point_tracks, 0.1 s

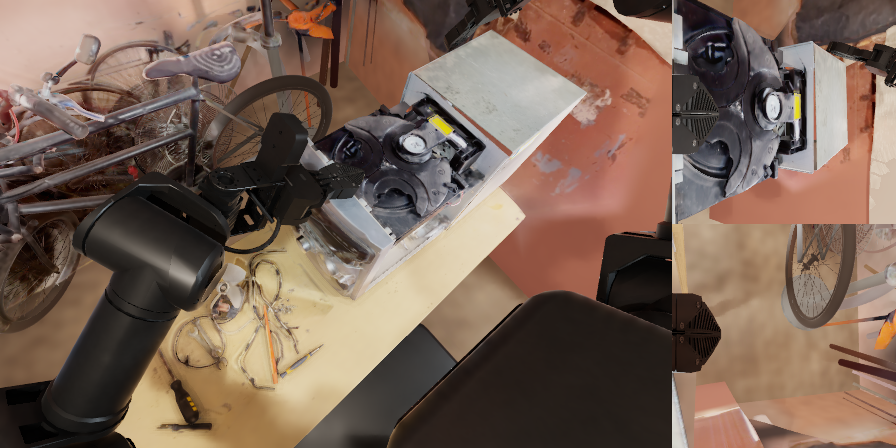R 274 -433 788, -22 4 97, 86 -46 22, 0. L 33 -80 566, 67 -24 70, 59 74 -31, 0. Camera 816, 0 -42 -91
0: (483.7, 9.3, 0.671)
1: (447.3, 44.4, 0.786)
2: (453.9, 41.5, 0.790)
10: (303.4, 188.9, 0.481)
11: (358.6, 181.6, 0.563)
12: (351.5, 173.5, 0.569)

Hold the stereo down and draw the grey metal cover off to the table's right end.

0: (486.0, 9.1, 0.668)
1: (449.3, 44.4, 0.783)
2: (455.9, 41.5, 0.787)
10: (300.0, 194.0, 0.493)
11: (353.2, 187.8, 0.577)
12: (346.1, 180.0, 0.583)
